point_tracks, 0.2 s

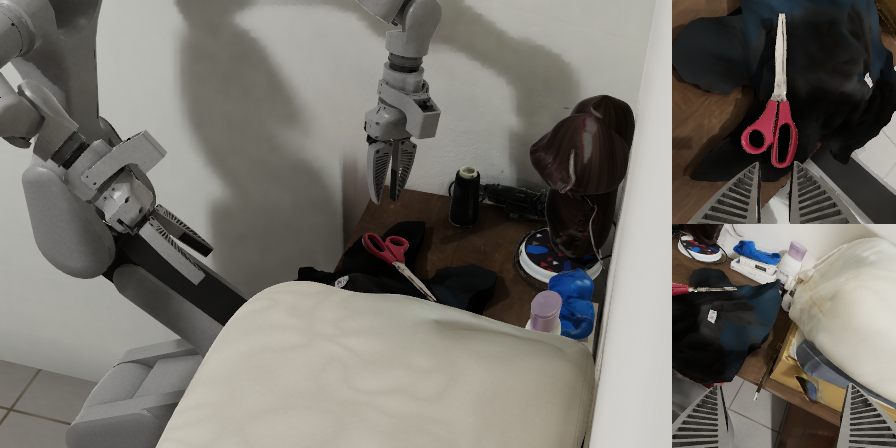R -205 58 1620, 73 66 20, 2 27 -96, 119. L 88 -53 1895, -11 88 47, -86 15 -49, 29. Camera 1241, 0 -80 -60
0: (140.4, 210.1, 1.597)
1: (205.5, 248.7, 1.687)
2: (196.1, 276.8, 1.554)
10: (394.9, 132.0, 1.838)
11: (374.0, 196.0, 1.883)
12: (397.1, 192.2, 1.907)

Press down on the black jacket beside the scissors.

done
